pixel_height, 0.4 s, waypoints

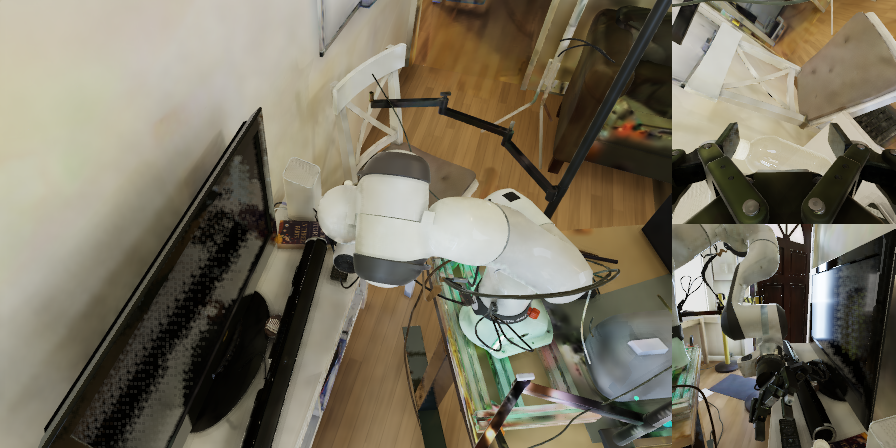R 104 1037 910, 22 34 91, 50 76 -41, 89. Camera 1223, 0 79 62, 100 0 0

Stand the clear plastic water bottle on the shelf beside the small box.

R360205158503440447500
